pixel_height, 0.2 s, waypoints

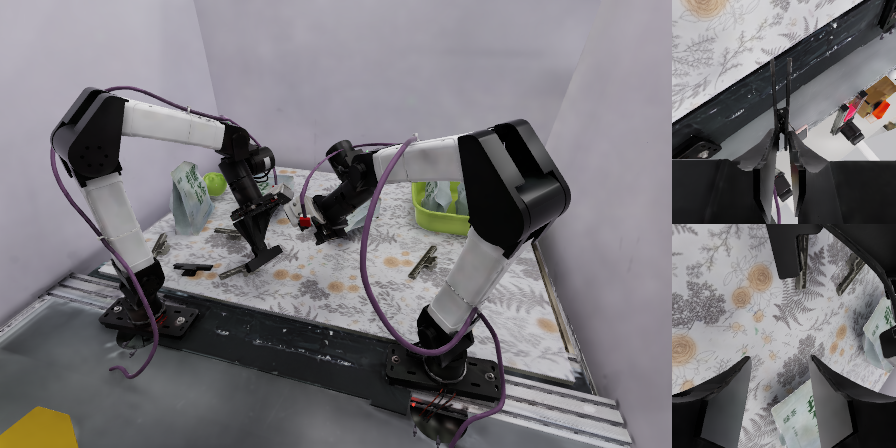R -56 436 591, -70 70 8, -49 -57 66, 48. L -173 446 561, 43 81 -41, 75 -57 -34, 11. Camera 576, 0 57 82, 100 1 0

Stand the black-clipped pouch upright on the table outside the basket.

R351212177483547497499 L259244130500500500489
